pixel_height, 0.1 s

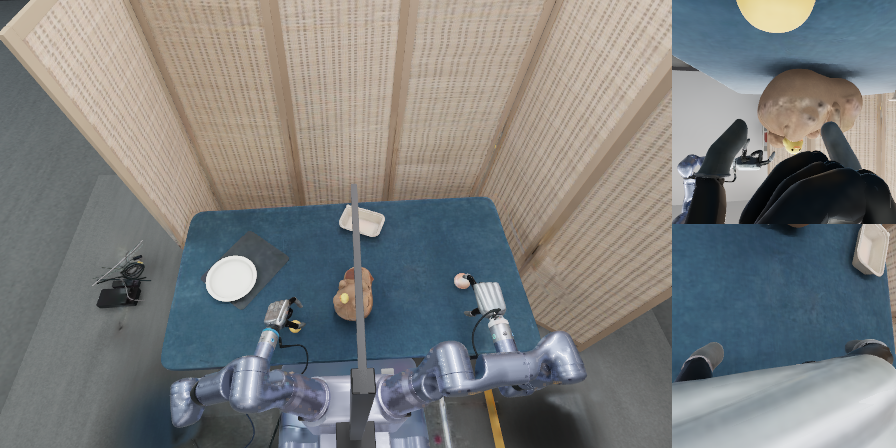R 399 1190 509, -50 77 41, 3 -46 89, 102, tips -9 66 143, -14 158 146, -23 84 86, -35 87 69, -52 89 61. L -164 1337 500, 92 36 16, -18 1 98, 59, tips 31 90 125, 48 139 139, 41 86 80, 48 89 59, 62 90 47. Camera 1427, -2 83 56, 100 3 0

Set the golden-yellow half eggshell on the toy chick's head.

L294321060501498507507t500501499i500499500
